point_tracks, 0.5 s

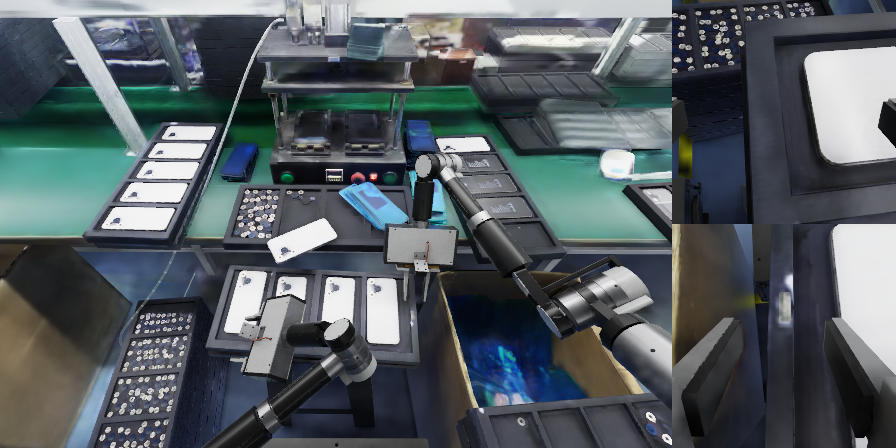R 182 163 737, -2 97 23, -100 -4 7, 34. L -204 252 703, -72 26 65, 19 -82 54, 81. Base. Head 0 50. Camera 653, 0 -65 -76
0: (419.2, 244.6, 0.710)
1: (426.7, 295.2, 0.736)
2: (403.1, 293.9, 0.739)
10: (275.7, 336.9, 0.626)
11: (250.8, 316.4, 0.730)
12: (235.1, 362.9, 0.676)
base: (0.000, 0.000, 0.000)
head: (0.000, 0.872)

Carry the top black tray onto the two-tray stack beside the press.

0: (419.0, 245.5, 0.713)
1: (426.1, 295.8, 0.739)
2: (403.4, 294.6, 0.742)
10: (276.2, 334.2, 0.628)
11: (248.9, 318.6, 0.729)
12: (237.6, 365.4, 0.674)
head: (0.000, 0.871)
